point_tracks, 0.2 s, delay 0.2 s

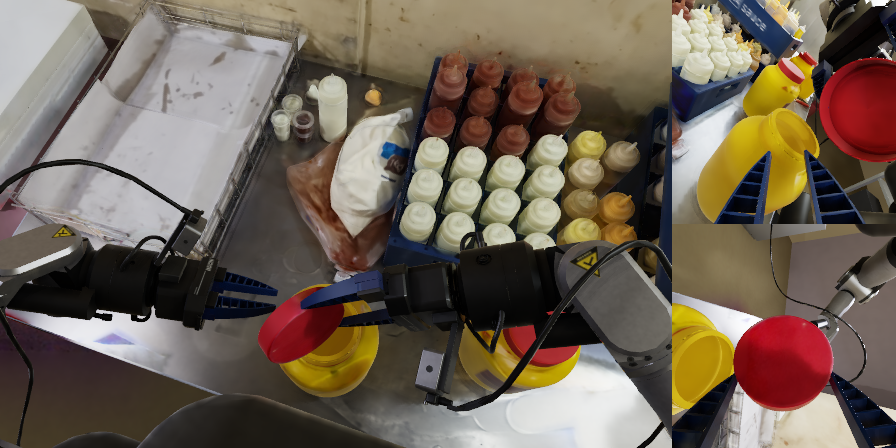R -8 103 592, -92 22 32, -38 -38 -84, 92. L -97 107 685, 98 17 11, 3 42 -91, 33. Camera 925, 0 -41 -91
0: (427.4, 292.9, 0.553)
1: (346.1, 320.2, 0.639)
2: (308.9, 298.7, 0.544)
10: (178.4, 288.0, 0.672)
11: (264.4, 312.5, 0.661)
12: (268.1, 290.9, 0.710)

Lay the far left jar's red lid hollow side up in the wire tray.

0: (426.8, 292.8, 0.554)
1: (338.1, 303.0, 0.628)
2: (317.3, 318.1, 0.556)
10: (175.3, 291.9, 0.652)
11: (266.3, 309.8, 0.646)
12: (266.8, 293.3, 0.696)
